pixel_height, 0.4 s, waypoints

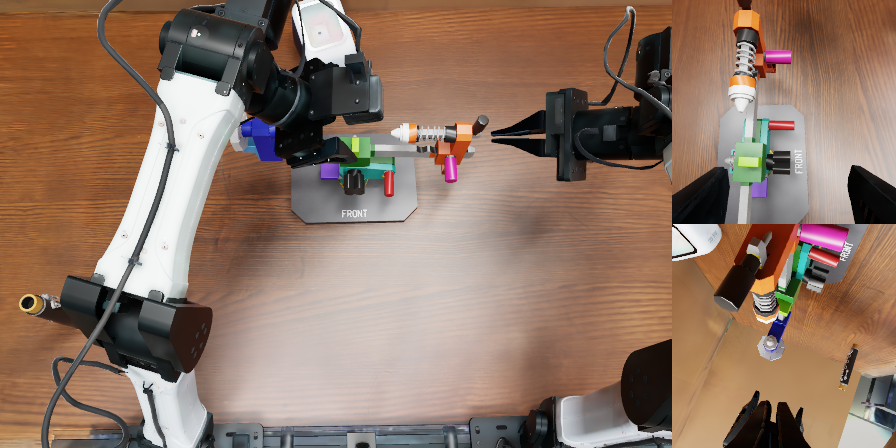R 204 627 318, -78 57 24, 1 39 -92, 4. L 13 620 319, 64 77 4, 0 5 -100, 60. Camera 896, 0 95 31, 100 0 0

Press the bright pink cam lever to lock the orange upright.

R491151243516486474499 L293156248499491527501
